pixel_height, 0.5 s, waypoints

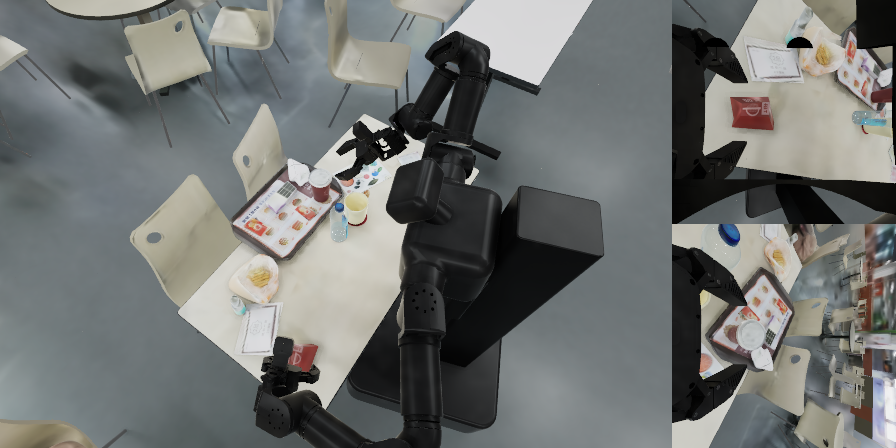R -5 1123 943, -77 64 4, 5 0 100, 107. L -120 1236 274, 9 89 44, 97 1 -23, 107. Camera 1312, 0 85 53, 100 0 0

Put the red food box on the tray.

R334167189500500500501 L301358015500501499500
